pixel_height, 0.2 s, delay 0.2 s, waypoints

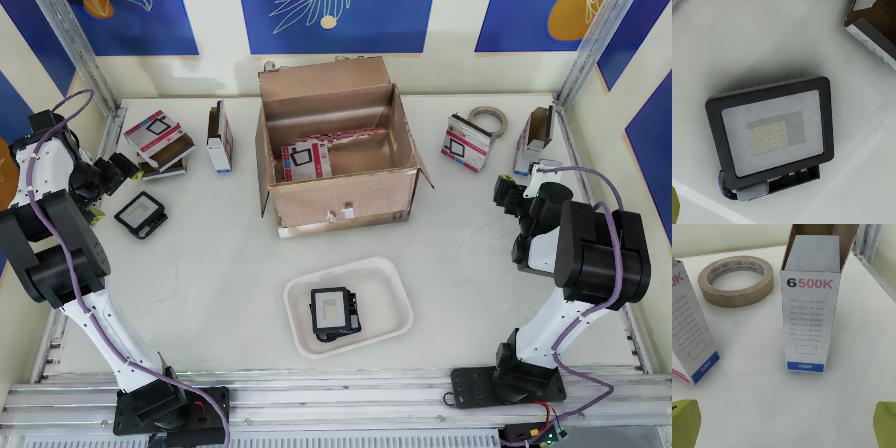R 402 859 606, 16 34 93, 98 3 -18, 74. L -461 841 565, 10 95 31, 66 -29 69, 93. Camera 942, -1 86 51, 100 1 0

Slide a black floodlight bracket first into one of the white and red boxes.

R532176097506503496499 L118204093487493487500
